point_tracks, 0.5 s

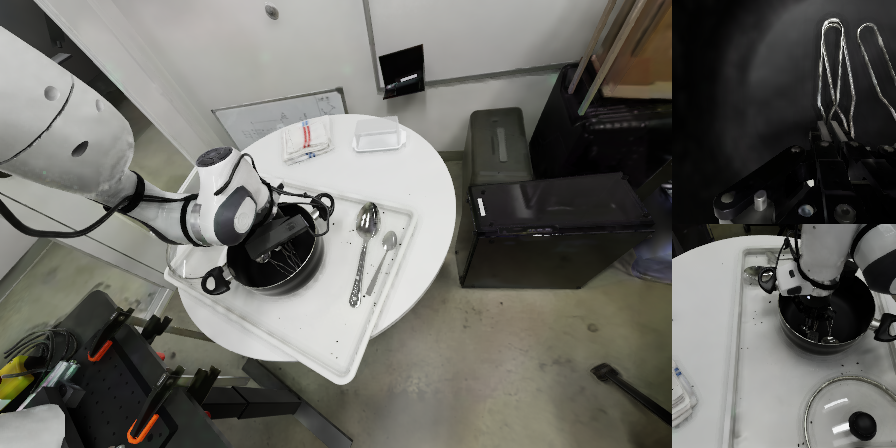R -131 61 729, 25 54 80, -87 50 -7, 5. Camera 604, -26 -54 -80
0: (269.9, 222.5, 0.633)
1: (293.2, 243.6, 0.730)
2: (285.4, 248.1, 0.728)

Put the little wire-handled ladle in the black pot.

0: (269.3, 222.3, 0.631)
1: (294.4, 242.6, 0.728)
2: (283.1, 249.1, 0.726)
